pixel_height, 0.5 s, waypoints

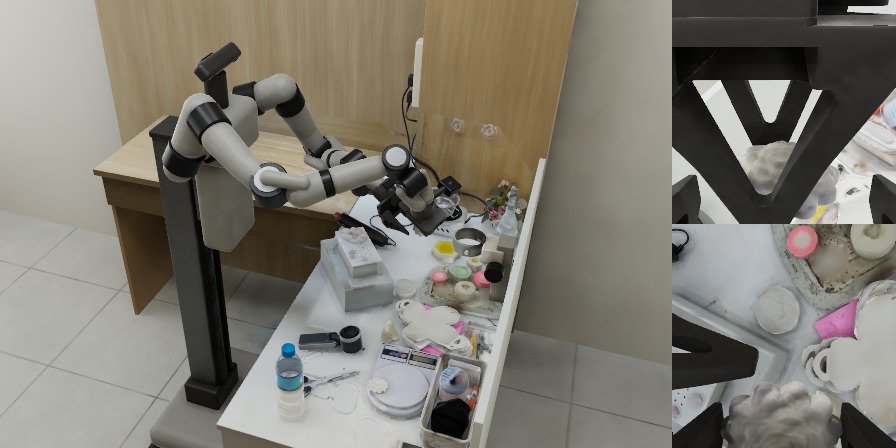R 218 976 1423, 16 84 52, 64 31 -70, 47. L 201 978 1437, 62 29 -73, -76 43 -48, 68. Camera 1310, 0 56 83, 100 0 0

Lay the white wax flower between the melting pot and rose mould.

R420225332500501500494 L418227324499501501462
